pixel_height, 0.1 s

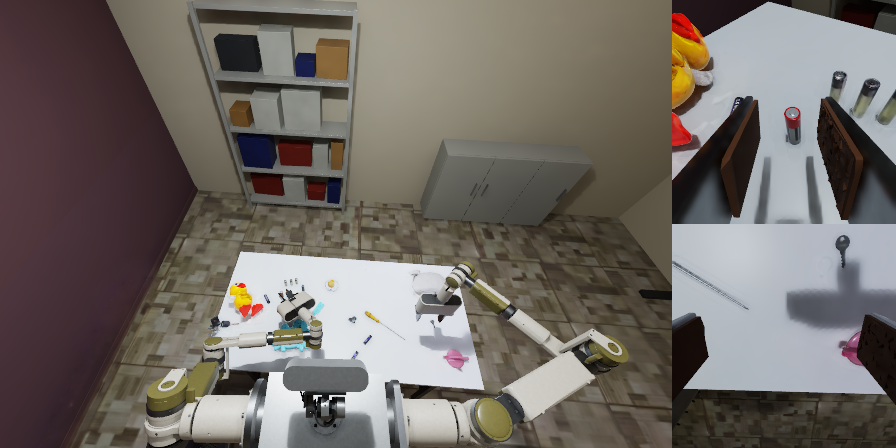R 413 1127 449, -1 100 -2, 100 1 -3, 84. L -215 1226 597, -55 50 67, 80 9 59, 32. Camera 1317, 2 76 65, 100 -2 0

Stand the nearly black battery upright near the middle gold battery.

R429318190500500500500 L279292093467511502501
